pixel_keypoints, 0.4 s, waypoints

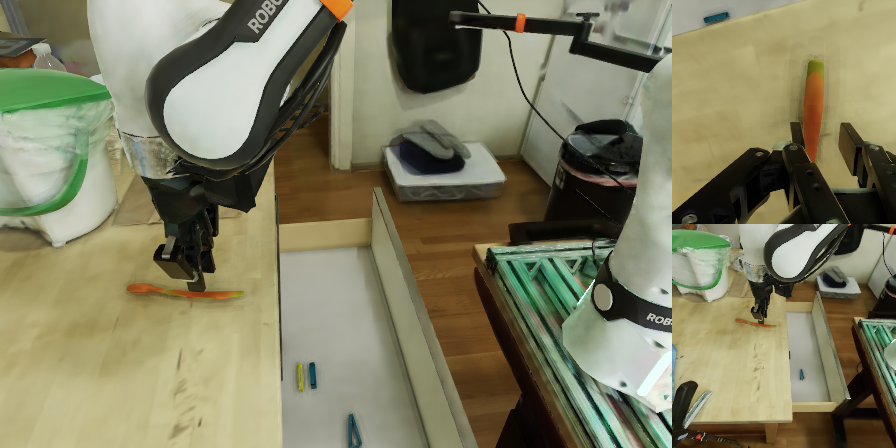R -176 65 599, 0 80 60, -13 60 -79, 32. Camera 459, 0 -80 -60

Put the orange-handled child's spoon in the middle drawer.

R360501544383585541369629538
